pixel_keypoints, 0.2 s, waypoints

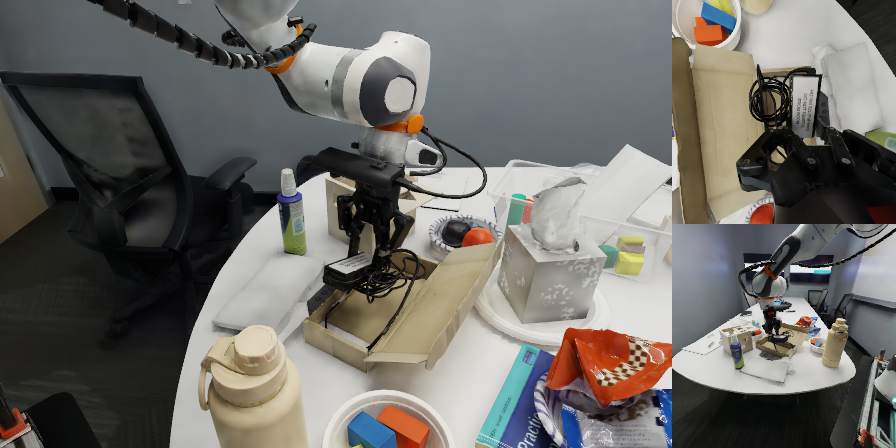R 48 56 749, -15 94 31, -77 -31 56, 46. Camera 554, -4 -85 -52

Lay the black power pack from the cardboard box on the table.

R540445491536553507523545477
